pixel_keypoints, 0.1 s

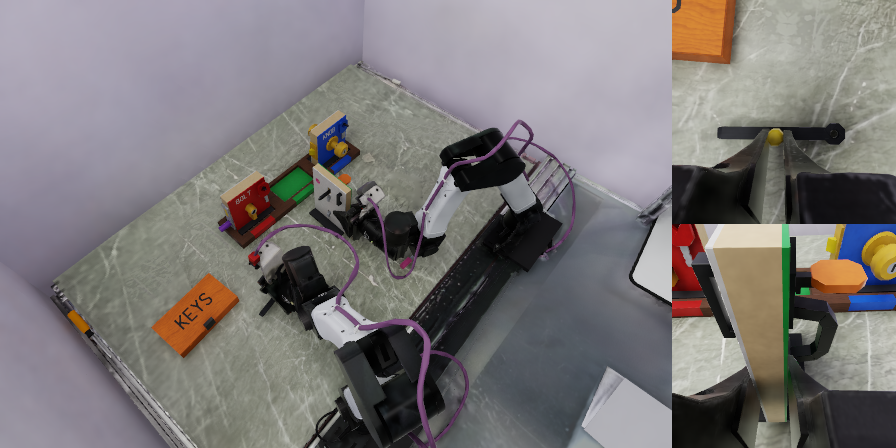R 10 -35 1052, -70 -60 39, 72 -58 38, 20. L -137 155 959, -65 -4 76, 56 -70 44, 13. Camera 939, 0 -54 -84

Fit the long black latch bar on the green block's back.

R539523500501482504507475496 L466601482442585489438596497
